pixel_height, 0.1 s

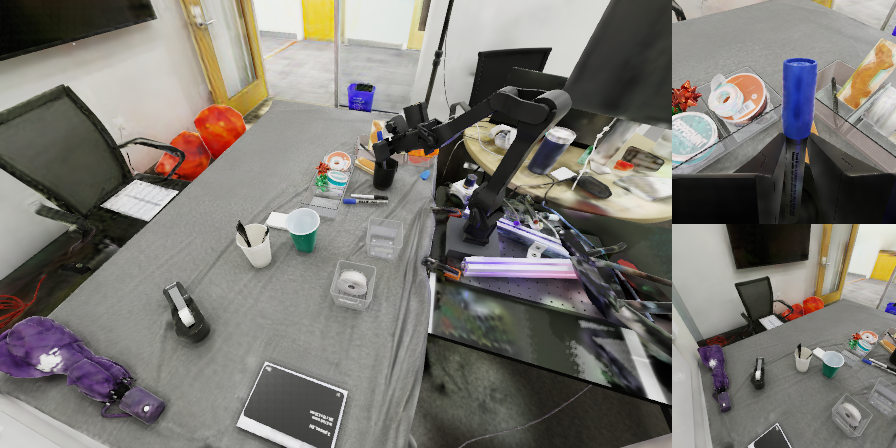R 167 511 838, -50 54 67, 80 -1 60, 13. Camera 667, 0 74 67, 100 0 0

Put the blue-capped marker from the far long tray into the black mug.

R383151141500501500496
